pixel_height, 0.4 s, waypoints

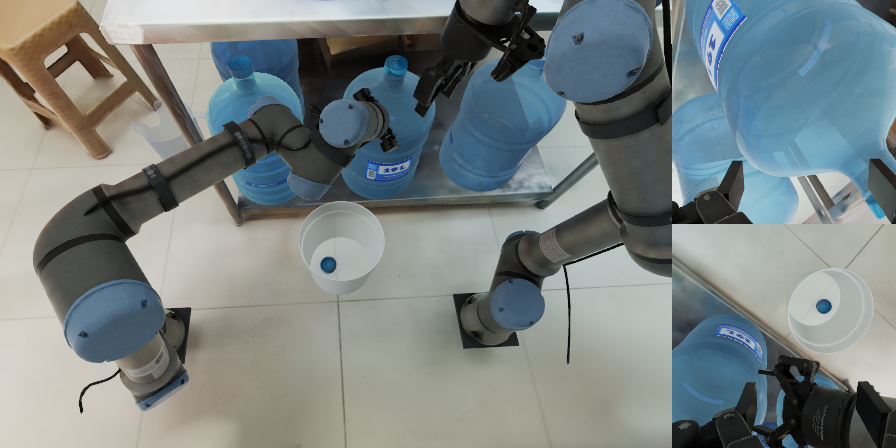R 174 469 460, -14 99 1, -72 -9 -69, 68. L 116 655 584, 34 69 64, -50 -44 75, 84. Camera 1181, 0 90 43, 100 0 0

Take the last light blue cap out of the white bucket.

R434102712500500500499 L377185374465522548501
